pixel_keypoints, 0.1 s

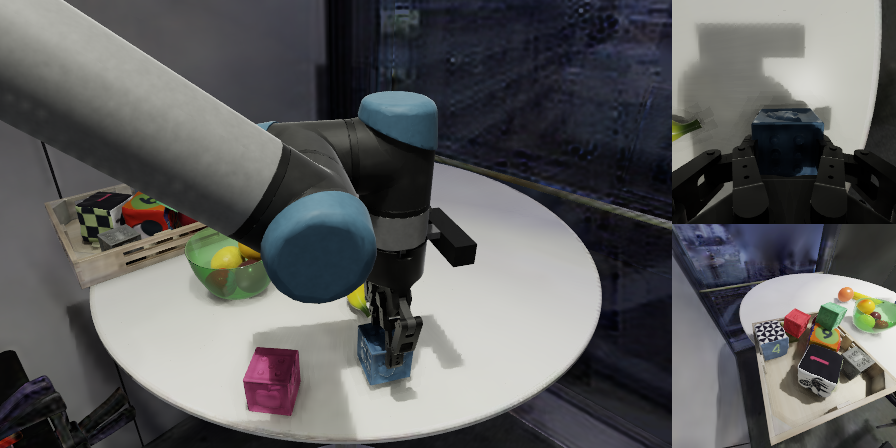R 64 147 578, 1 88 48, 26 46 -85, 43. Camera 461, -1 -88 -48

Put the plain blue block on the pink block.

R555541488548654461554671519
